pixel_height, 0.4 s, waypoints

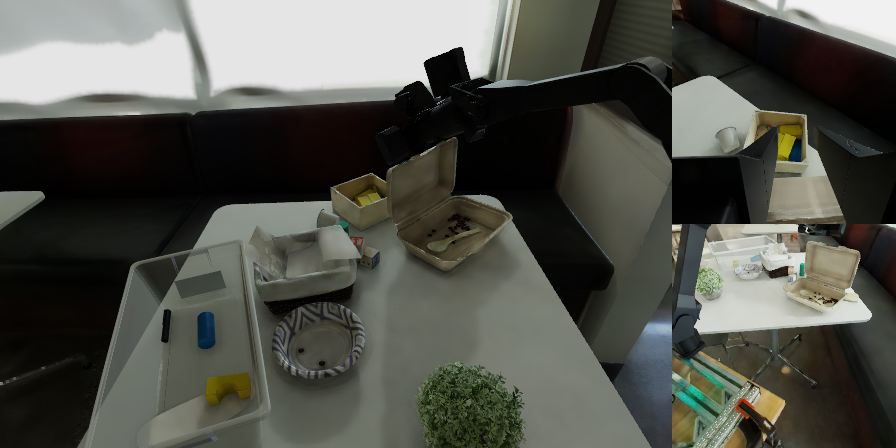R 107 303 751, -48 49 73, 79 -11 60, 31. Camera 523, -4 56 83, 100 7 0

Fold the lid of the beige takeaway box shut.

R405138215481495494499
